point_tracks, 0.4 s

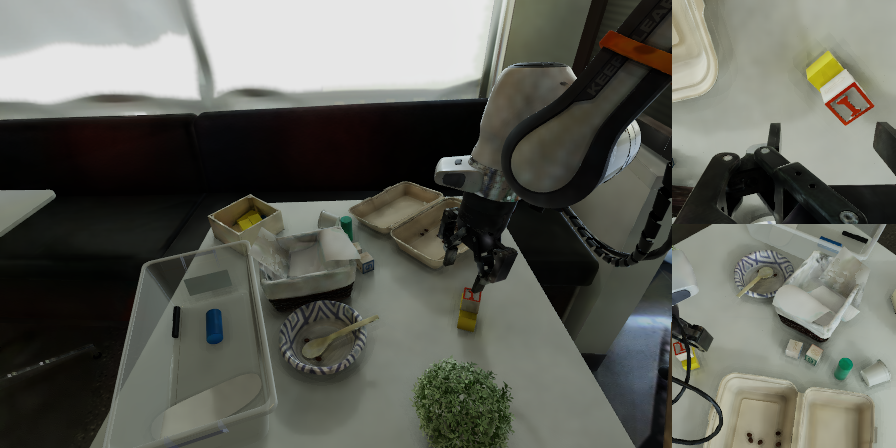R 221 90 633, -8 84 54, 41 52 -75, 67. Camera 544, -7 -82 -57
0: (483.1, 217.2, 0.569)
1: (446.3, 260.6, 0.666)
2: (480.1, 292.0, 0.600)

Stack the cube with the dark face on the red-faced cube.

0: (452.1, 200.8, 0.597)
1: (423.0, 243.4, 0.697)
2: (442.6, 273.6, 0.626)
